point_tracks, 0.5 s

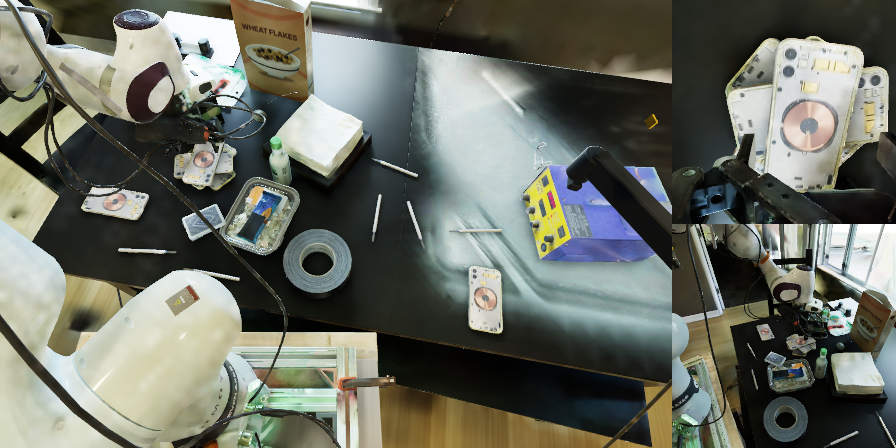R -343 -185 887, -5 44 90, -100 -2 -5, 89. Camera 809, 4 -44 -90
0: (182.4, 115.6, 0.779)
1: (220.6, 150.5, 0.890)
2: (176.2, 149.1, 0.884)

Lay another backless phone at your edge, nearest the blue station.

0: (184.5, 115.2, 0.794)
1: (222.2, 151.2, 0.901)
2: (179.7, 147.2, 0.902)
